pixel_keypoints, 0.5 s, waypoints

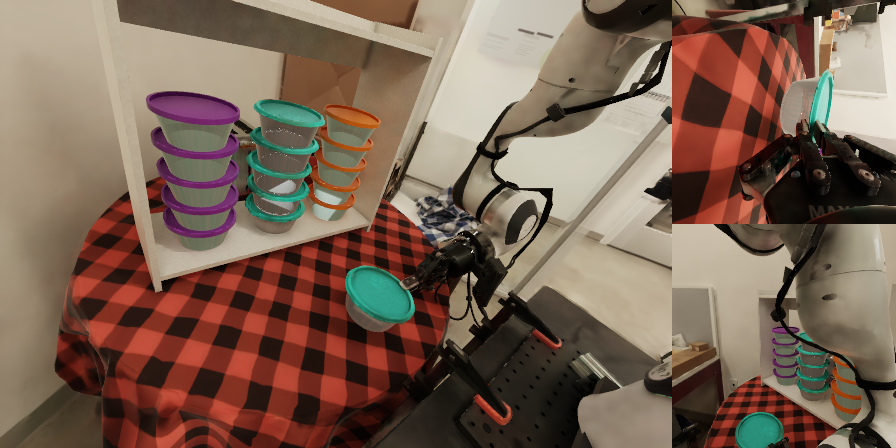R 148 133 602, -87 37 -32, -5 -71 -70, 13. Camera 494, 24 -80 -56

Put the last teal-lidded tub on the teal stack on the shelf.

R627445330569475353569461367
